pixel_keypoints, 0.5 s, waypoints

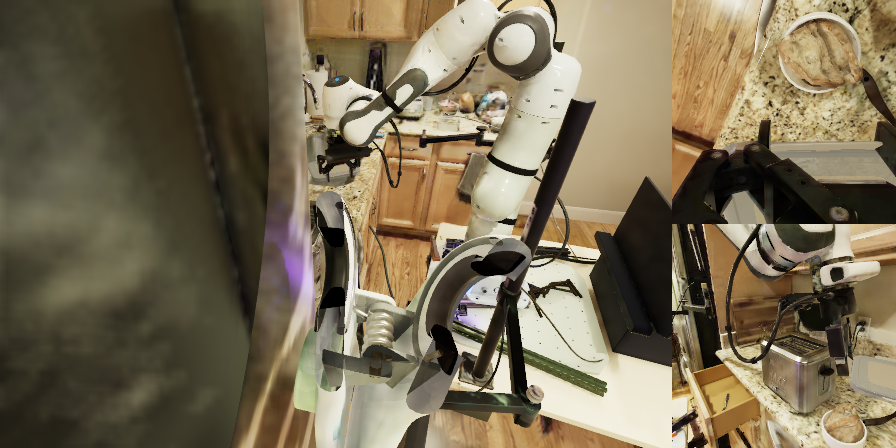R 12 -159 1163, 3 66 75, -97 19 -13, 77. Camera 759, 0 -82 -57

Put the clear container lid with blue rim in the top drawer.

R528389331528432355517446332
